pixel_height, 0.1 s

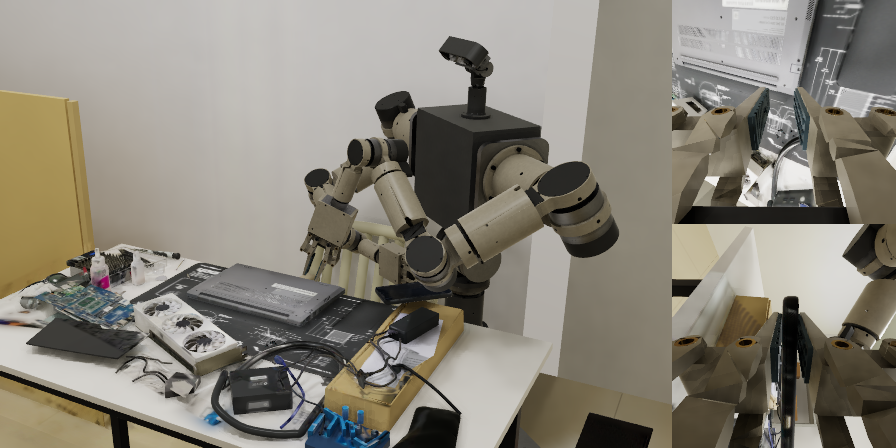R 221 753 1658, 53 0 -85, 0 -100 0, 11. L -51 691 1586, -31 93 21, 88 36 -29, 21. Camera 831, 0 34 94, 100 0 0

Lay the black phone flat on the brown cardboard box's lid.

R434285076500501500489 L313271140500500500499
